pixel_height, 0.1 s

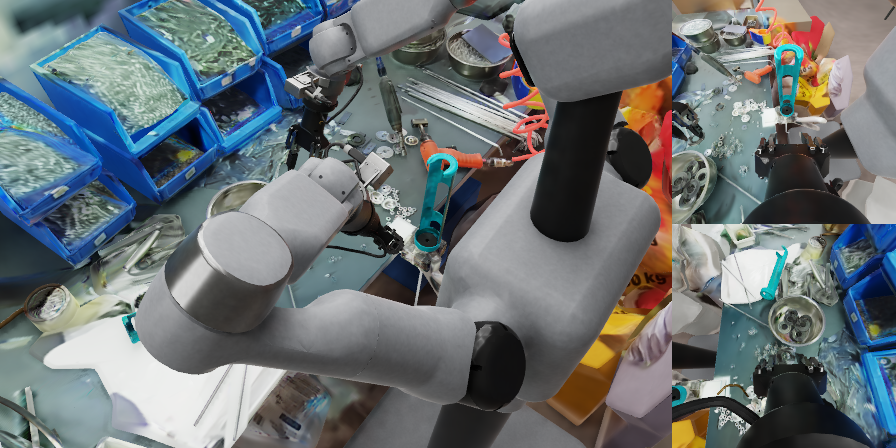R -84 909 862, -26 92 -29, -74 0 68, 46. L 98 852 652, 39 85 36, 68 0 -74, 54. Camera 1016, 0 78 63, 100 0 0

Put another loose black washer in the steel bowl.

R275191109497503503484 L389240164500500500501
